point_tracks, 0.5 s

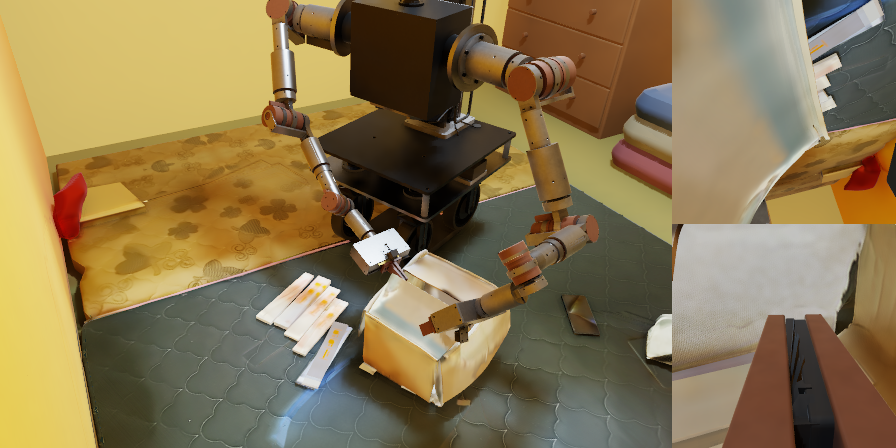R 178 148 1538, 54 70 -48, -83 32 -47, 0. L 236 237 1323, -52 41 75, -80 7 -59, 72. Camera 1210, 0 -83 -56
0: (376.6, 246.9, 1.595)
1: (404.9, 277.4, 1.543)
2: (399.2, 280.1, 1.533)
10: (474.1, 311.1, 1.233)
11: (423.7, 329.6, 1.296)
12: (451.4, 322.8, 1.350)

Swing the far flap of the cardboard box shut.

0: (376.4, 246.8, 1.595)
1: (404.3, 277.8, 1.544)
2: (398.5, 280.4, 1.535)
10: (473.7, 310.7, 1.260)
11: (425.0, 329.9, 1.324)
12: (452.7, 324.0, 1.377)
